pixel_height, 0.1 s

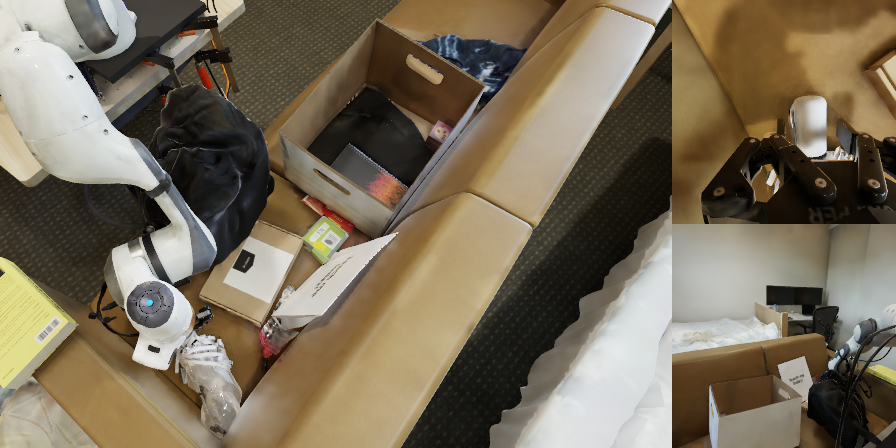R -342 979 221, -16 98 10, 87 10 49, 60. Camera 1029, 0 89 45, 100 0 0

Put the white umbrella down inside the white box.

R188335039500498496461
